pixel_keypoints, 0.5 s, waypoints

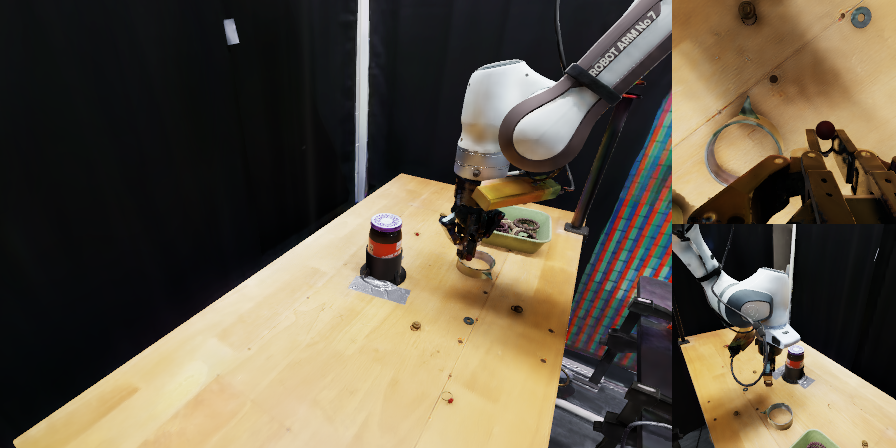R 263 56 694, 3 87 48, -96 17 -23, 18. Camera 484, -1 -87 -50

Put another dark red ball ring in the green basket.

R700410647689482634682484641
